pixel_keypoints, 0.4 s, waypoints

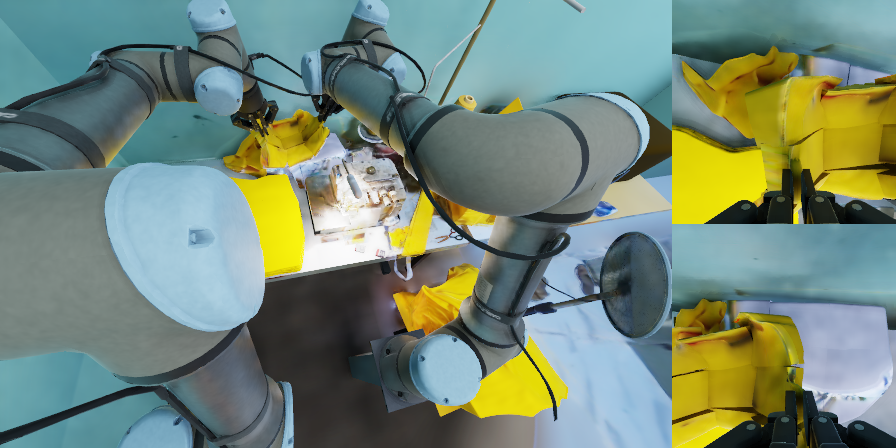R -44 -344 780, -40 36 84, 88 -11 46, 9. L -216 -277 719, 2 28 96, 92 -38 9, 9. Camera 740, 10 -49 -86

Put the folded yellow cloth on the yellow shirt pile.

R478310442462360446468359443 L392353405413391423406397421
